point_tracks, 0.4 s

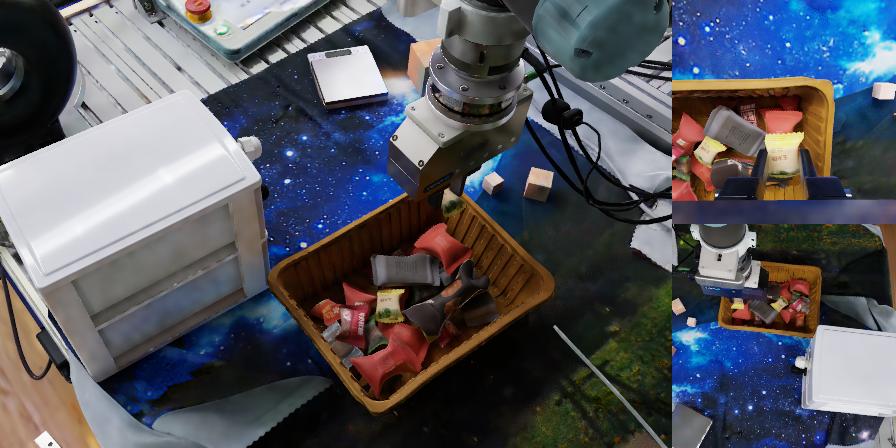R 128 -35 795, -1 60 80, 83 -44 34, 25. Camera 724, 1 -61 -79
0: (462.1, 119.2, 0.699)
1: (430.6, 202.4, 0.787)
2: (460.9, 185.6, 0.802)

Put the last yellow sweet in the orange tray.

0: (402.4, 220.7, 0.668)
1: (378.3, 294.8, 0.756)
2: (407.6, 277.6, 0.770)
